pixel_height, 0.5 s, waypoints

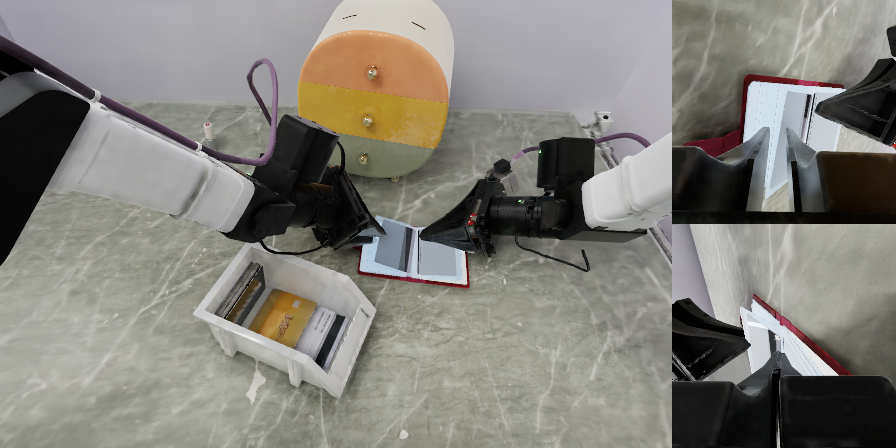R 155 482 415, -78 45 44, 46 88 -11, 0. L 67 473 406, 61 60 52, 69 -72 2, 12. Camera 501, 2 75 66, 100 -3 0

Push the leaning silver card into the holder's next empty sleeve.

R421235017500496500500 L373231028500500500501
